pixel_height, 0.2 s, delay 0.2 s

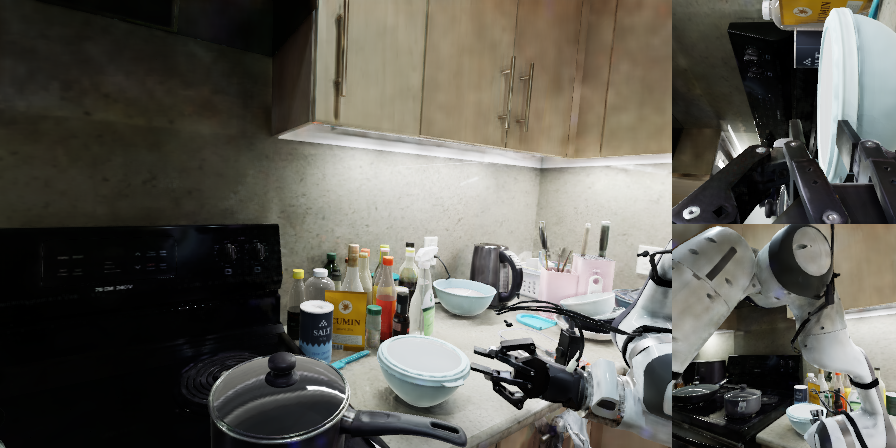R 296 322 618, -91 -9 40, -9 100 4, 30. Camera 432, 0 10 99, 100 -4 0

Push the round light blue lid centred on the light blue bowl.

R477359110497500499499
